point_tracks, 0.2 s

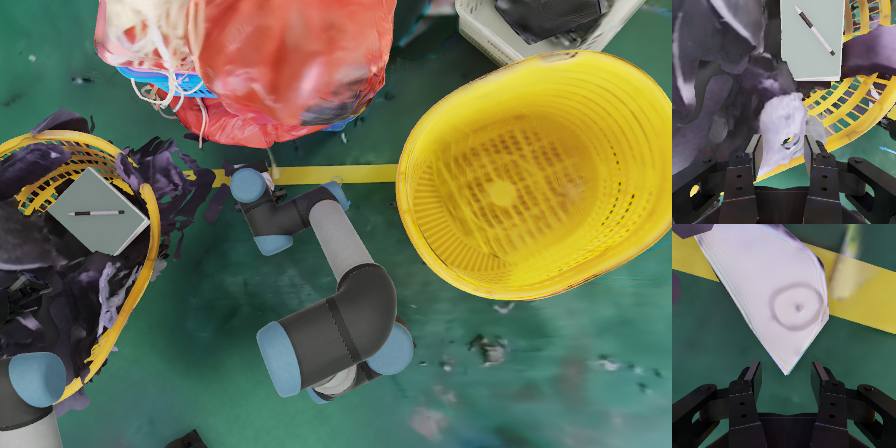R -192 -54 1442, 0 11 99, 95 -31 3, 42. L -562 135 996, 14 -5 99, 66 -74 -13, 35. Camera 1460, 0 -11 -99
0: (258.6, 197.0, 1.323)
1: (254.3, 207.7, 1.441)
2: (276.1, 200.7, 1.443)
10: (-15.7, 309.6, 0.877)
11: (43.7, 285.7, 0.992)
12: (26.2, 307.1, 0.999)

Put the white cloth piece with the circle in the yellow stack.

0: (258.9, 197.5, 1.326)
1: (254.6, 208.1, 1.445)
2: (276.3, 201.2, 1.446)
10: (-15.6, 309.6, 0.877)
11: (43.8, 285.7, 0.992)
12: (26.4, 307.0, 0.999)
